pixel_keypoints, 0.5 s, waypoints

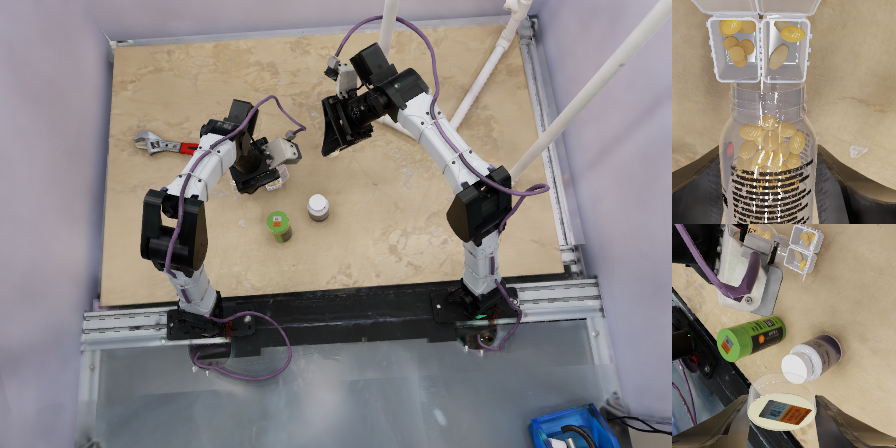R -9 -165 1090, -69 24 68, 62 -30 73, 39. L -206 -106 1235, 21 21 95, 33 90 -28, 51. Camera 1215, -1 -27 -96

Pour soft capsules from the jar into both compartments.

R537353500493385513498382487 L394409499417442504414425495
